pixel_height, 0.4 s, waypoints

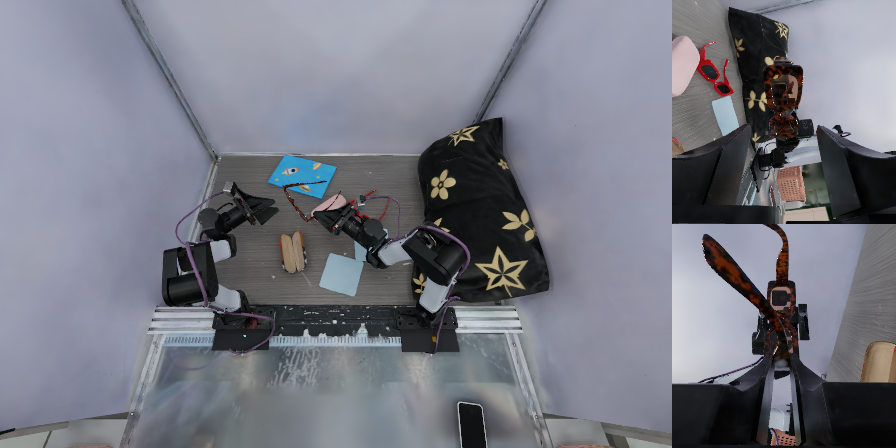R -65 741 466, -77 -16 61, -5 98 19, 17. L -218 726 492, 79 -8 61, 5 -98 -20, 72. Camera 954, -1 87 50, 100 1 0

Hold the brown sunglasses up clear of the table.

R319214213500500500486 L283197234497501504500
